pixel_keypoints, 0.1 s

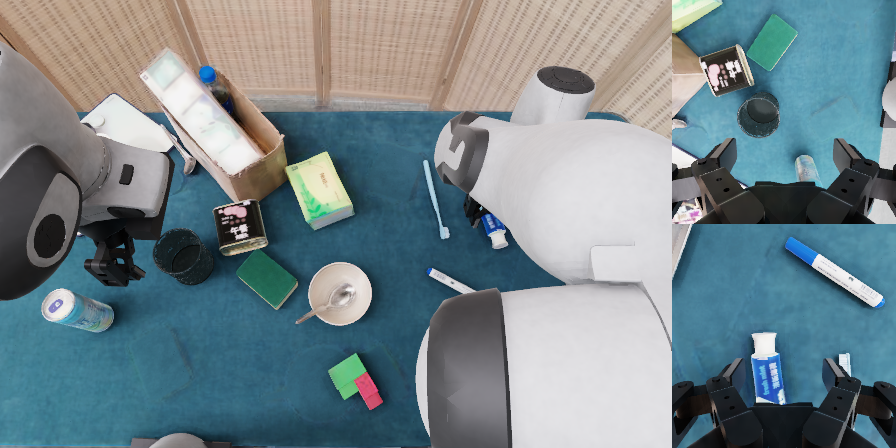R 303 -8 817, 4 53 85, -100 8 1, 70. L -259 22 579, -2 38 92, -4 92 -38, 85. Camera 847, 0 -36 -93

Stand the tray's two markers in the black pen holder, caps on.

R700442501702506491657508494
